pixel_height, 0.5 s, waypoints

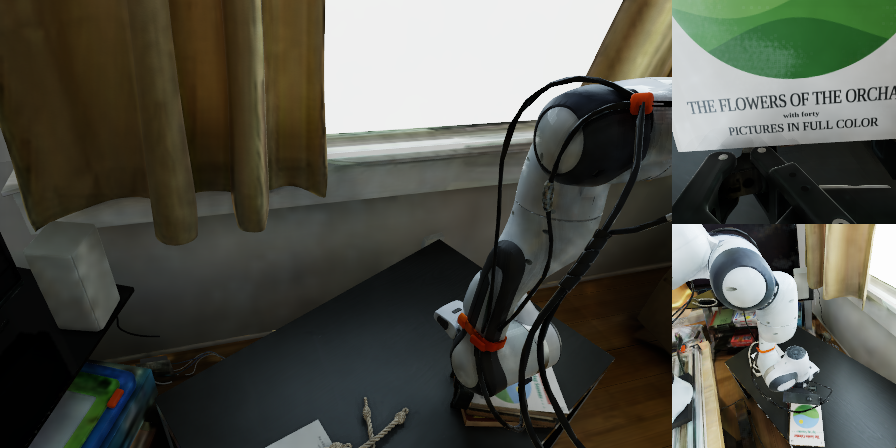R 310 854 551, 1 100 1, -20 2 -98, 68. Camera 862, 4 60 80, 100 -6 0

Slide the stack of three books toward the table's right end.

R469398019498487500501
